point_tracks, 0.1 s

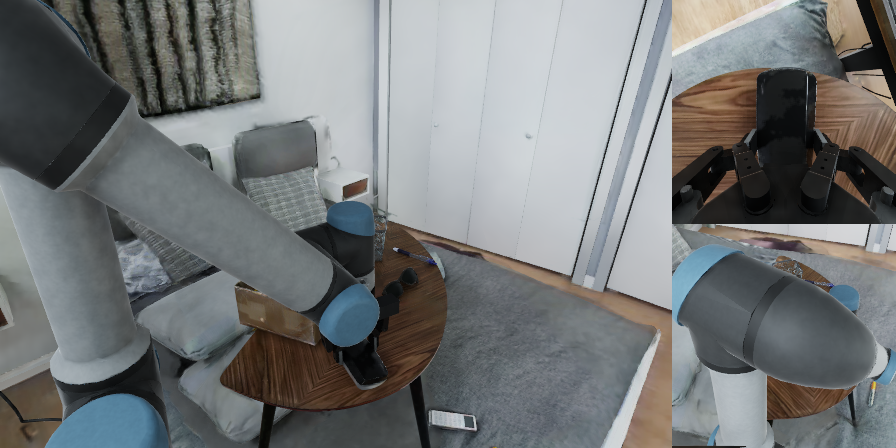R 39 245 747, 5 89 45, -91 23 -35, 62. Camera 599, -6 -89 -45
0: (354.2, 300.5, 0.693)
1: (374.7, 343.2, 0.761)
2: (336.8, 357.8, 0.732)

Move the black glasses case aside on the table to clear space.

0: (354.0, 301.7, 0.693)
1: (365.7, 347.7, 0.754)
2: (346.1, 355.3, 0.739)
